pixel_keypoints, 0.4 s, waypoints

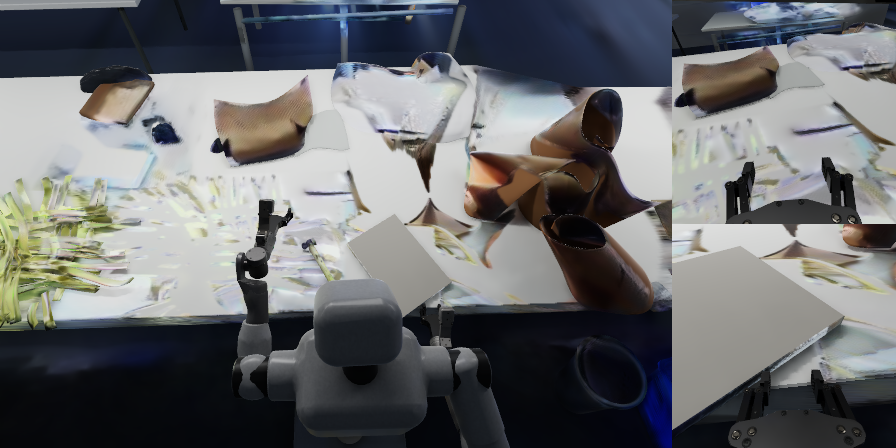R 336 293 1319, 4 -59 81, 100 2 -4, 45. L -197 -47 1277, 12 -64 76, 99 10 -7, 72. Camera 1282, -1 -55 -83

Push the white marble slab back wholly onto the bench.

R594650515578610513599611513
